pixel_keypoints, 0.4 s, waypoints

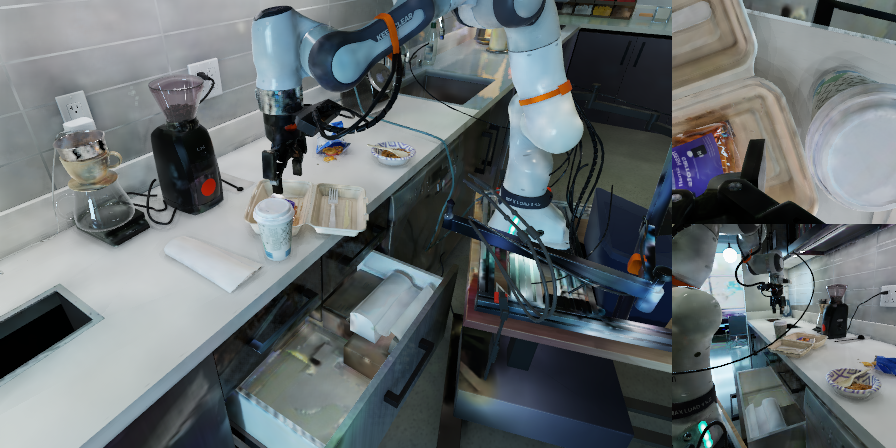R -106 -88 937, 1 83 56, -38 52 -77, 85. Camera 630, 0 -83 -56

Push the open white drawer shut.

R511353558512411558507443550
